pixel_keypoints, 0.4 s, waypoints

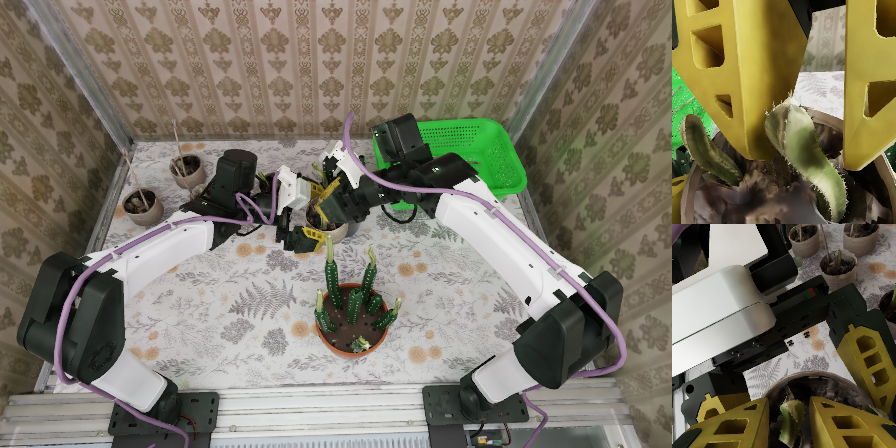R -23 -37 681, -82 19 54, 31 -64 70, 19. L -22 -13 726, 96 13 23, 2 85 -53, 83. Camera 840, 2 -54 -84

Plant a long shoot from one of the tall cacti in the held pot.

R569427435500464436508442444 L426478498490521502489461493
